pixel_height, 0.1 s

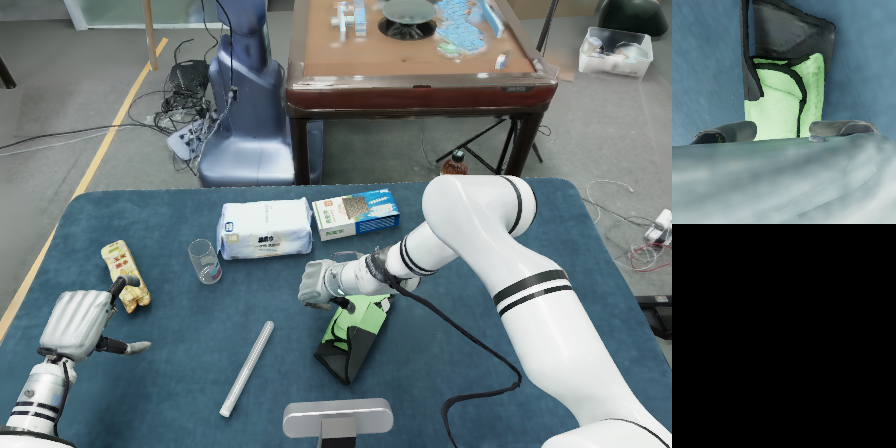R -5 823 477, 43 90 -7, -82 42 39, 47, tips -4 93 129, -12 135 144, -19 82 91, -37 86 78, -52 84 64. L -365 695 390, 35 79 51, -25 -45 86, 94, tips -40 68 141, -42 151 157, -7 82 92, 3 93 75, 22 93 73. Camera 910, -1 76 65, 100 1 0

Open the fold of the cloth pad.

R340309081500500500498t500500500i500500500
